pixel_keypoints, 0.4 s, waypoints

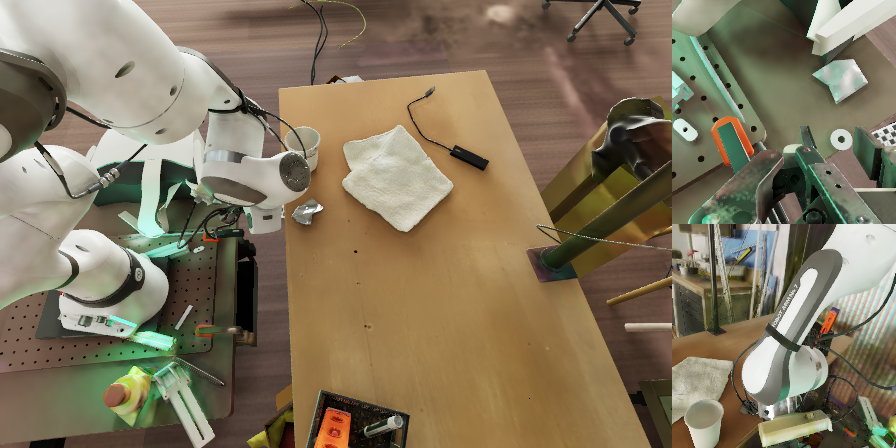R -261 -43 900, -57 13 81, 43 -79 43, 36. Camera 724, 0 -47 -88

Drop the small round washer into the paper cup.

R419460503395488503408458506
